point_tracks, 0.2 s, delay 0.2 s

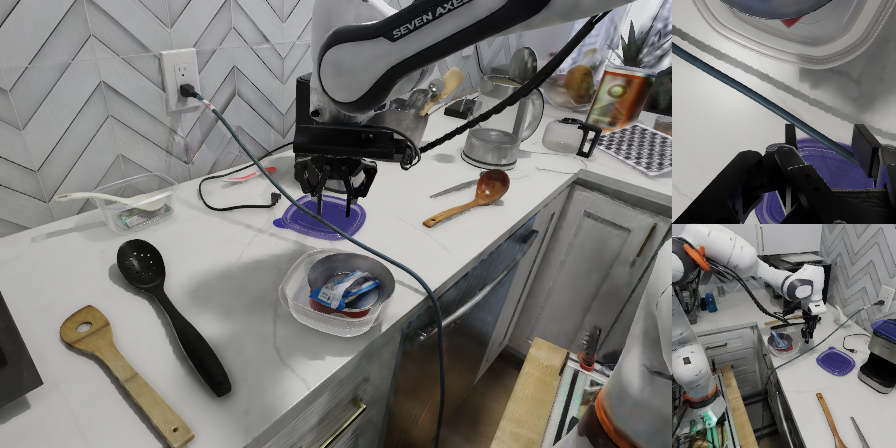R -4 -26 741, -5 83 55, -100 -7 2, 45. Camera 476, 6 -85 -53
0: (337.3, 145.8, 0.675)
1: (352.3, 210.4, 0.740)
2: (315.6, 207.9, 0.742)

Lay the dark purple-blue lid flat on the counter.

0: (353.7, 136.3, 0.723)
1: (364.9, 199.7, 0.783)
2: (331.3, 194.6, 0.791)
